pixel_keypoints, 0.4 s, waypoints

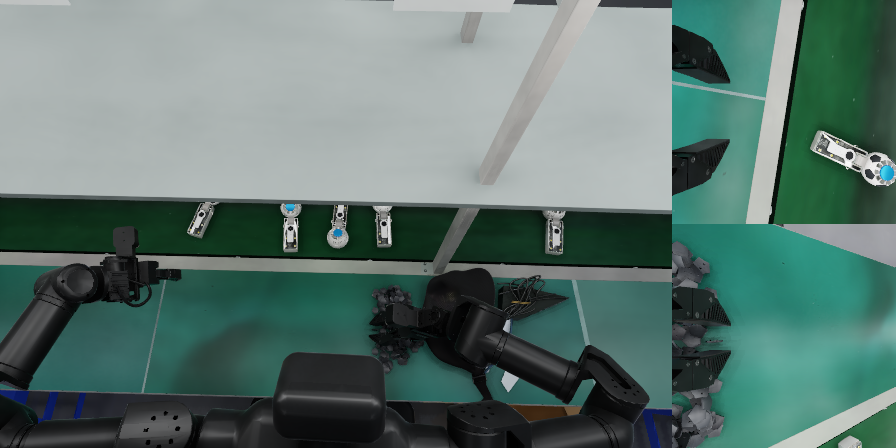R 109 292 1188, -58 31 75, 9 -89 44, 29. L -472 146 1170, -3 18 98, 99 -11 5, 66. Camera 1224, 0 -42 -91

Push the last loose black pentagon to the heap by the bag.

R573636431542678429543618450 L310576500344577500310583500
